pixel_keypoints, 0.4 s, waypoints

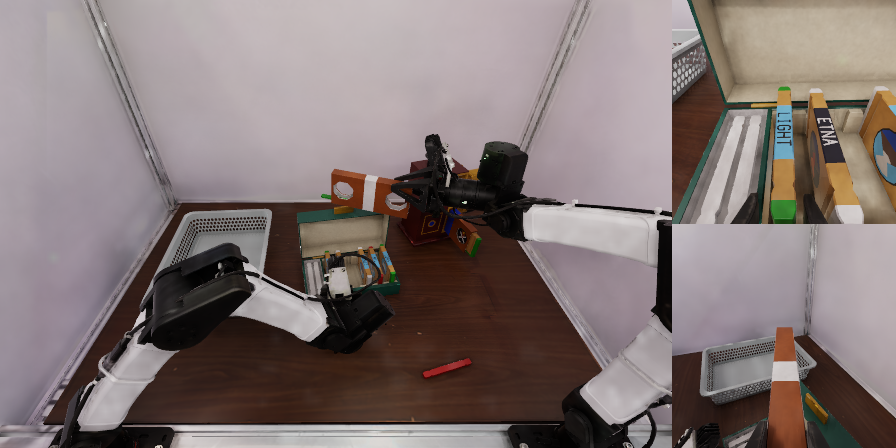R 128 -80 650, -95 -17 28, 32 -61 72, 21. L -8 150 775, -18 -38 91, 98 -9 15, 27. Camera 659, 0 -77 -63

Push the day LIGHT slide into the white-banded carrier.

R624454500562446512563438489 L506638503505588501489591503
